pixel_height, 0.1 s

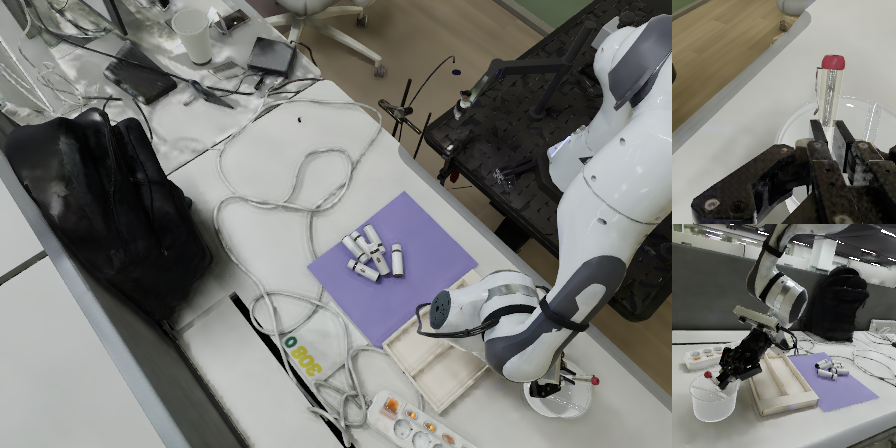R 462 950 131, 83 50 -25, -31 2 -95, 13. Camera 1041, 1 90 44, 100 -1 0

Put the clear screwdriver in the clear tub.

R568381090498503500487
